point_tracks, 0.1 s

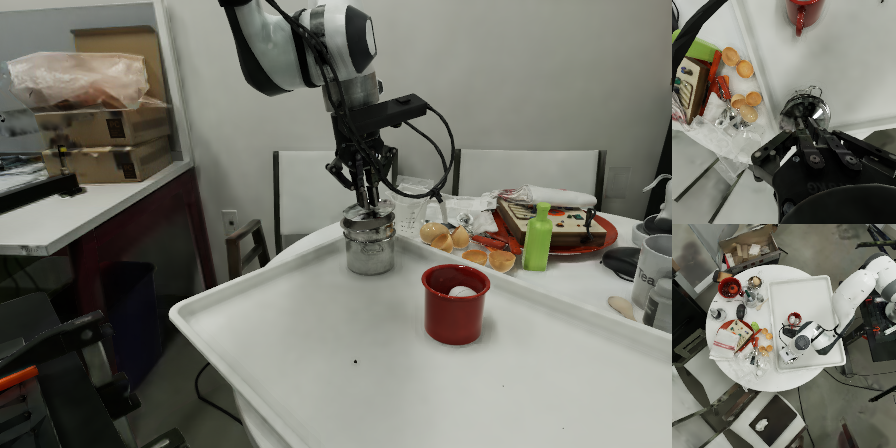R 57 -40 781, 18 90 40, -90 32 -31, 12. Camera 403, -6 -92 -39
0: (357.3, 135.0, 0.733)
1: (376.2, 198.6, 0.786)
2: (360.2, 204.1, 0.776)

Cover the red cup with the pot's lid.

0: (368.5, 122.5, 0.687)
1: (382.3, 192.9, 0.738)
2: (371.9, 196.1, 0.731)
